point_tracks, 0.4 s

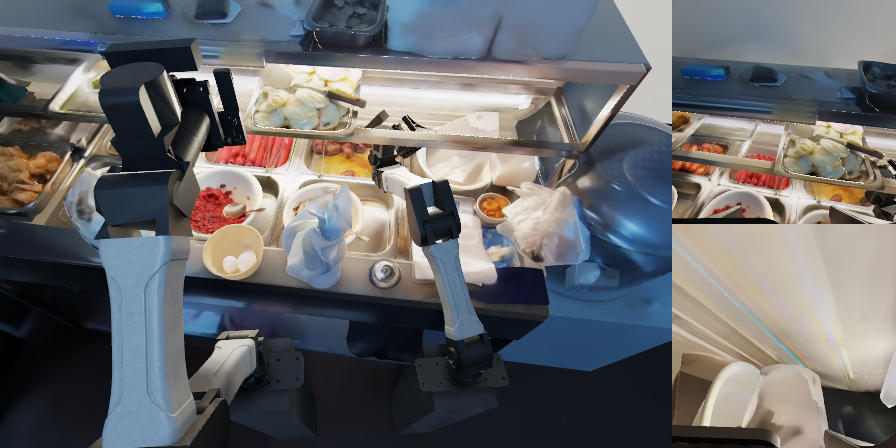R 271 -252 1083, 70 -60 38, 35 -18 -92, 73. L -189 -161 555, -3 -70 71, 100 -6 -1, 74. Camera 842, -2 -55 -83
0: (401.8, 160.7, 1.037)
1: (418.5, 144.9, 1.126)
2: (436.6, 132.6, 1.041)
10: (192.4, 164.0, 0.469)
11: (242.7, 115.9, 0.554)
12: (181.3, 119.9, 0.556)

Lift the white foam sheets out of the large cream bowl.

0: (405.0, 162.7, 1.044)
1: (421.6, 153.1, 1.141)
2: (435.9, 133.4, 1.060)
10: (192.4, 164.0, 0.469)
11: (242.6, 115.9, 0.554)
12: (181.2, 119.9, 0.555)
